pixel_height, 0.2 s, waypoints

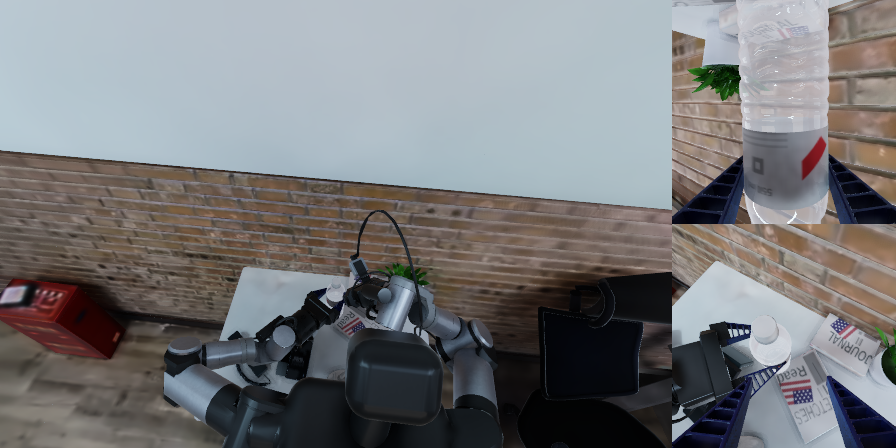R 84 920 523, -31 73 60, 88 -1 47, 66. L 28 1051 571, 60 31 74, -77 0 63, 65. Camera 1265, 2 76 65, 100 -3 0

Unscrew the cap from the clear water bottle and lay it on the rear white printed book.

R350287343498497499499 L340297215500502500460
